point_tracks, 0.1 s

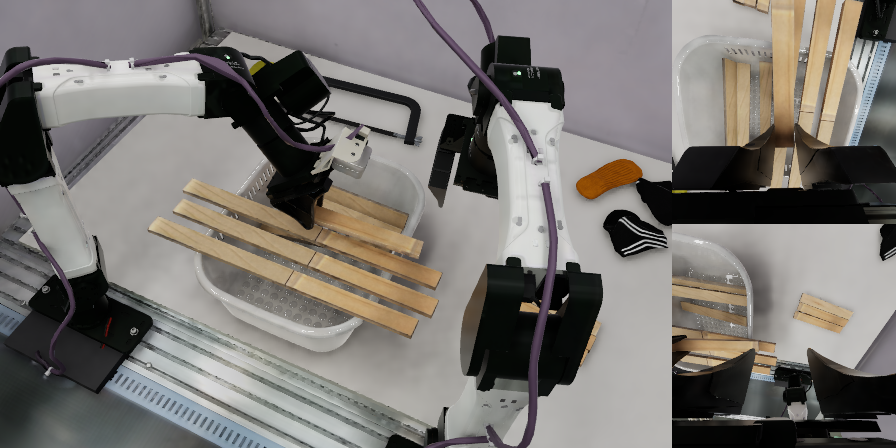R 190 -31 872, 7 28 96, 96 23 -13, 77. L -32 -19 938, 55 68 49, -31 71 -63, 28. Camera 904, 0 -63 -78
0: (489.6, 170.2, 0.757)
1: (440.2, 193.6, 0.878)
2: (511.0, 209.7, 0.865)
10: (265.3, 151.5, 0.880)
11: (308.9, 223.0, 0.923)
12: (319.9, 200.2, 0.954)

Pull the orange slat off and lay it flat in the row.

0: (514.3, 173.3, 0.748)
1: (476.8, 201.0, 0.873)
2: (534.0, 245.7, 0.830)
10: (316.0, 165.6, 0.850)
11: (370.8, 224.9, 0.902)
12: (373.9, 206.3, 0.923)
